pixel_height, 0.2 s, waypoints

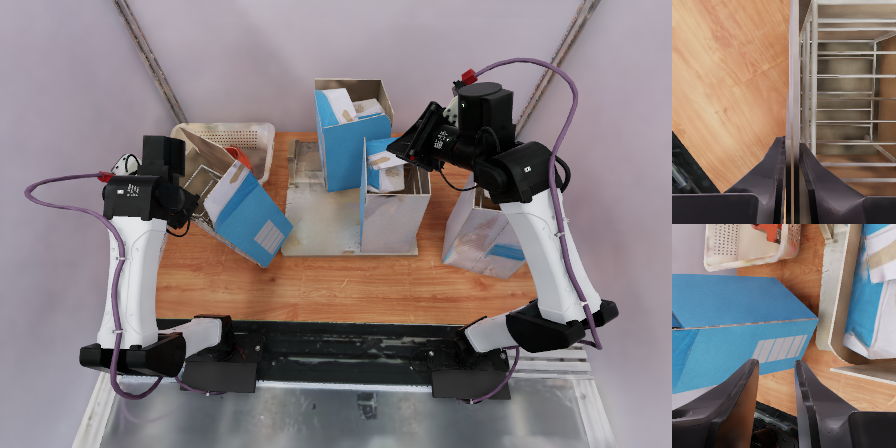R 108 509 467, -50 45 74, 73 68 8, 20. L -342 638 406, -43 77 47, 52 -21 83, 6. Camera 952, -2 86 51, 100 2 0

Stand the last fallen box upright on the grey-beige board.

R392142443503500502499 L188214318496511502494
